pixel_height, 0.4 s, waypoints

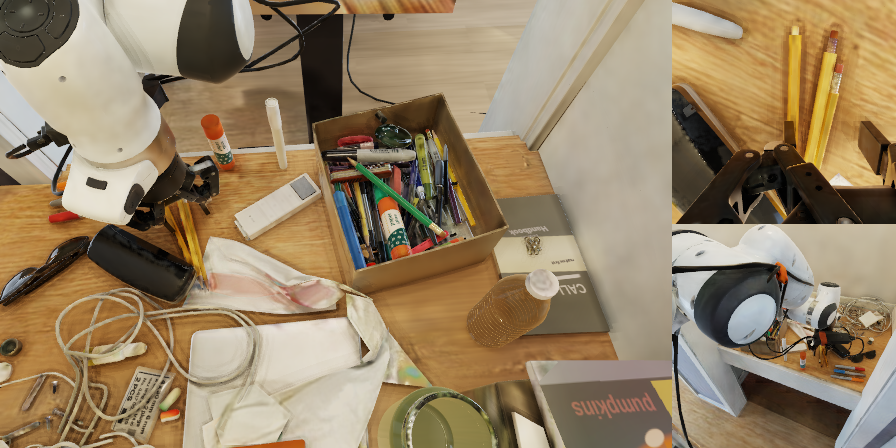R -219 535 286, -1 100 7, 86 -3 52, 51. Camera 553, 0 89 45, 100 0 0

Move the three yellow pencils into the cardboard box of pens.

R185226007497500502501
